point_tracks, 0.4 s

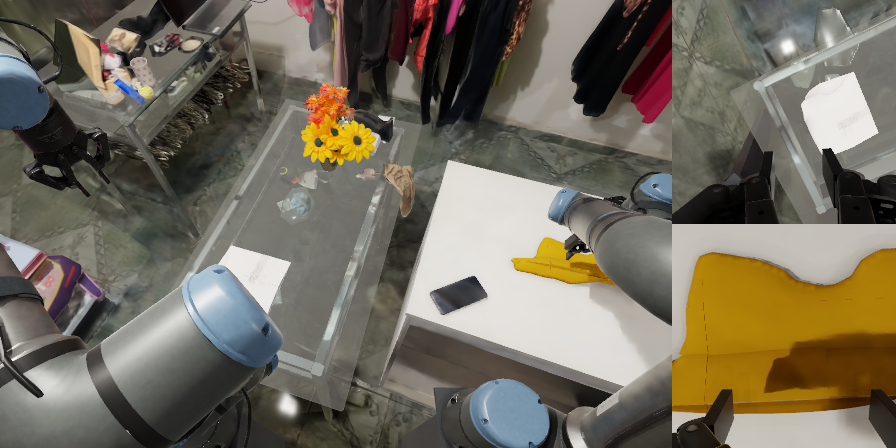R 672 104 1003, 2 56 83, 94 28 -21, 88. L -456 -76 699, 2 57 82, 65 -63 42, 36. Camera 1031, -2 -56 -83
0: (611.7, 239.0, 0.904)
1: (564.0, 256.6, 1.014)
2: (606.9, 268.7, 0.992)
10: (51.9, 135.0, 0.601)
11: (107.1, 175.1, 0.711)
12: (79.7, 192.6, 0.688)

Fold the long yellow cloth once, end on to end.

0: (611.6, 240.6, 0.902)
1: (563.7, 258.0, 1.012)
2: (606.8, 270.3, 0.989)
10: (52.0, 135.0, 0.600)
11: (107.1, 175.1, 0.711)
12: (79.8, 192.5, 0.688)
